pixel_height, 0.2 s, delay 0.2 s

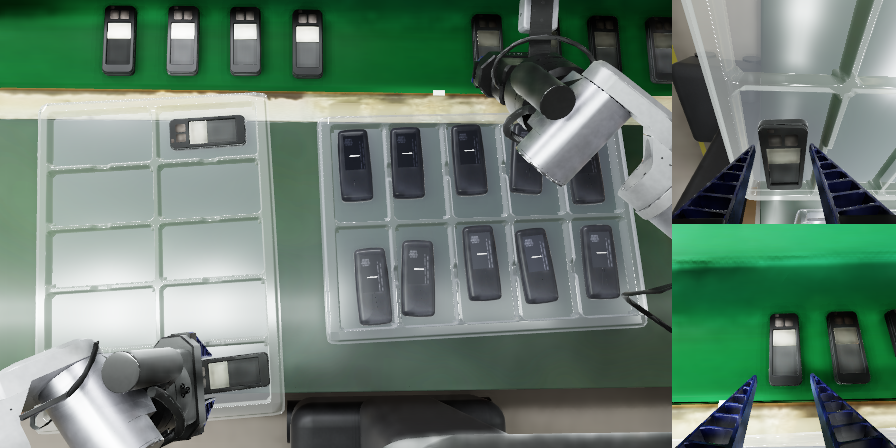R 287 797 395, -1 74 68, 100 0 2, 56. L -127 842 -54, 16 99 3, -12 -1 99, 57. Camera 862, 6 98 19, 100 -6 0

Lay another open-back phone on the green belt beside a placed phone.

R505061069500500500499 L207377017500500500499
